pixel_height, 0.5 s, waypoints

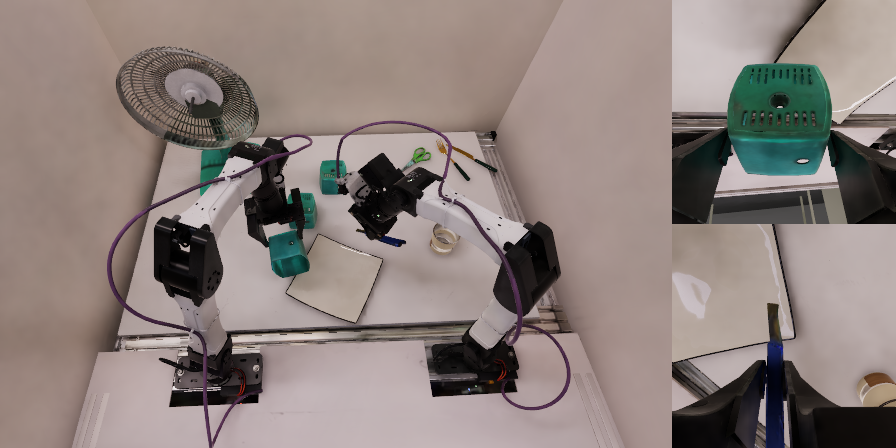R 89 796 496, -36 90 26, 58 -1 82, 13. L -132 797 483, 14 99 -1, 97 -13 22, 78. Camera 964, 0 84 55, 100 0 0

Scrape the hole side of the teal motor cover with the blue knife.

R363225137504491509487 L250225198512541516477
